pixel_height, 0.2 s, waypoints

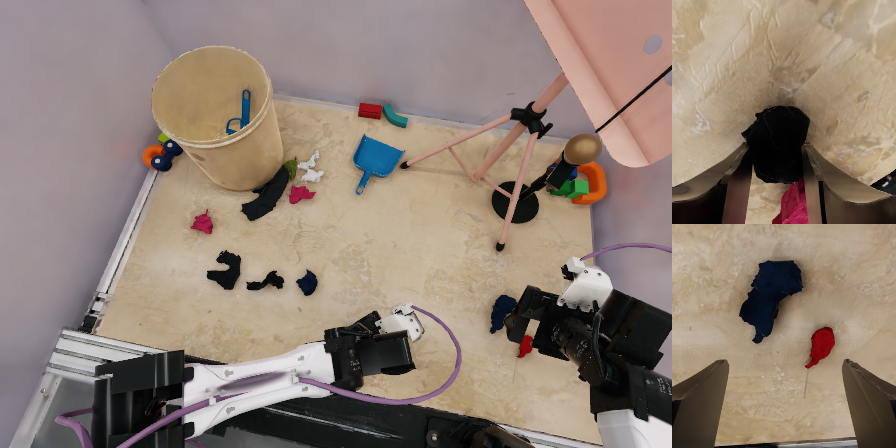R 373 639 17, 14 88 46, 96 -1 -26, 82. L 45 732 -20, 28 94 17, 50 1 -87, 34. Camera 751, 0 94 33, 100 0 0

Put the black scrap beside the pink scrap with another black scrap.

R495298111511500499501 L350345037499499504466
